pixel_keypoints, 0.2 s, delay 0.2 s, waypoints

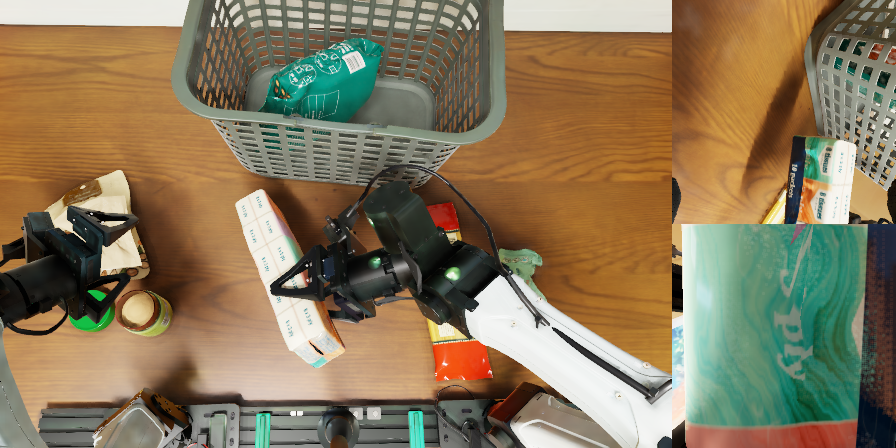R -52 97 609, -88 32 34, 46 47 75, 70. L -284 36 625, 48 -30 82, 33 -81 -49, 99. Camera 788, 3 -33 -94

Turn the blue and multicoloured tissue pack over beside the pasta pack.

R548574489458598540480613489 L172575514277484525253584515
